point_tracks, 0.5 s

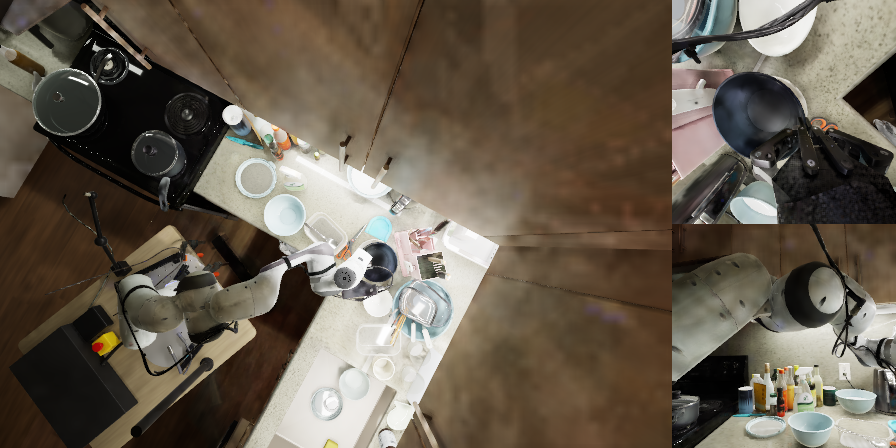R 98 178 1291, 21 2 98, -96 19 20, 6. Camera 1555, 0 -6 -100
0: (354.7, 269.1, 1.173)
1: (361.8, 265.0, 1.288)
2: (355.9, 266.0, 1.293)

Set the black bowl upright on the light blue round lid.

0: (352.8, 270.7, 1.146)
1: (359.1, 266.4, 1.262)
2: (354.4, 267.2, 1.266)
